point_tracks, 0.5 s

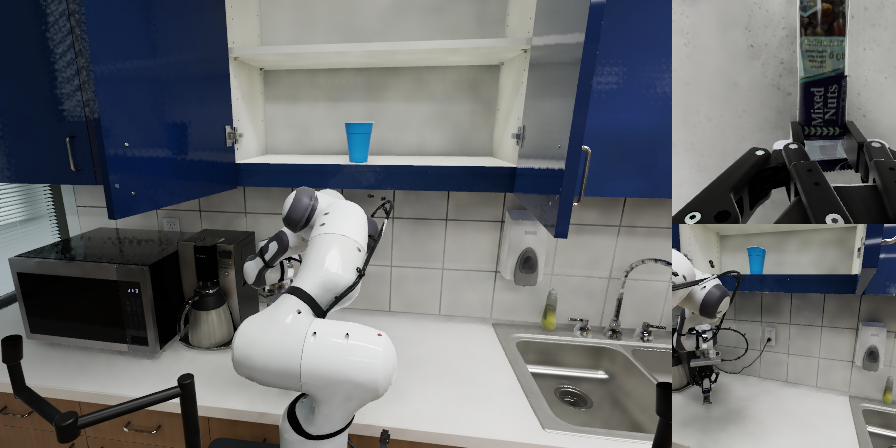R -177 390 1277, 12 99 10, -86 16 -49, 34. Camera 759, 0 -97 -26
0: (278.7, 305.2, 1.264)
1: (290.9, 337.1, 1.290)
2: (276.1, 342.0, 1.263)

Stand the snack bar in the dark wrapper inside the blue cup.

0: (279.2, 302.5, 1.250)
1: (286.1, 336.9, 1.263)
2: (280.4, 338.5, 1.253)
